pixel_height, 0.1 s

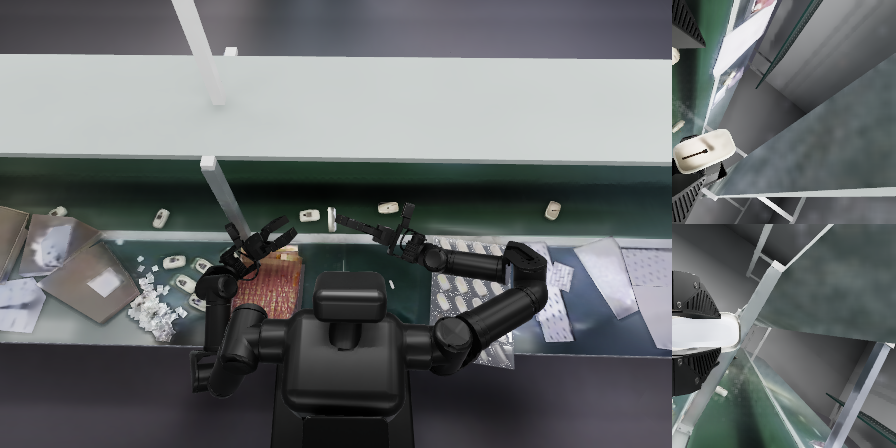R 1 1102 580, -94 -12 33, 6 87 50, 27. L -142 1125 585, 83 -16 54, 34 -62 -71, 108. Camera 1363, -1 89 45, 100 1 0

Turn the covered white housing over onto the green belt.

R340219261500500500473 L311219249488513484500
